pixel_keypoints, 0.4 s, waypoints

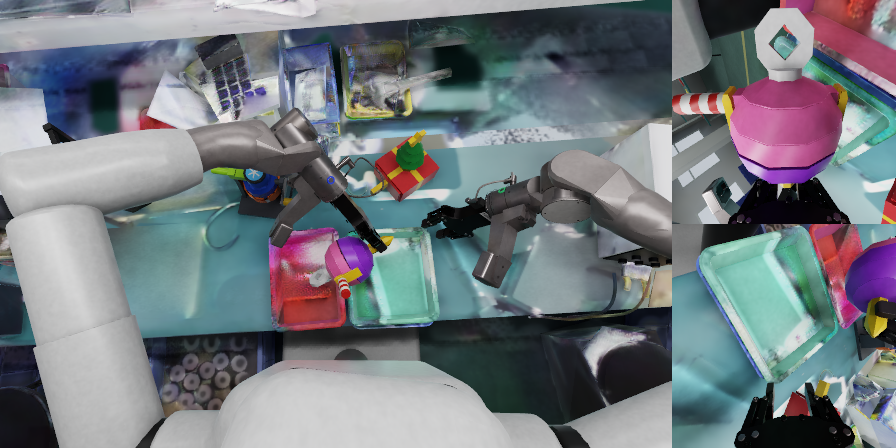R 205 9 753, -54 24 81, -79 -48 -39, 37. L 82 36 695, 60 66 44, -16 -44 88, 20. Camera 855, -4 -27 -96

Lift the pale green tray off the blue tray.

R635493487603526493583516501 L499459506538518490542522514
